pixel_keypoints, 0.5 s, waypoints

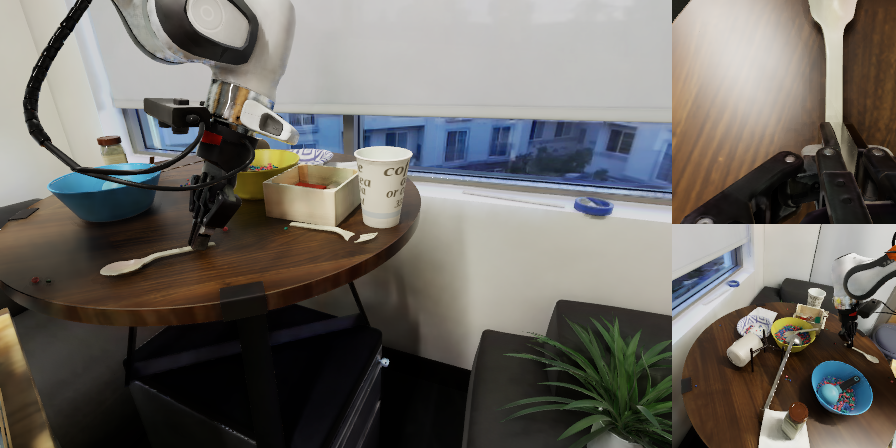R -196 23 511, -33 94 14, -61 -32 72, 9. Camera 246, -2 -91 -42

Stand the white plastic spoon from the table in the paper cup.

R394317429390454472385448460
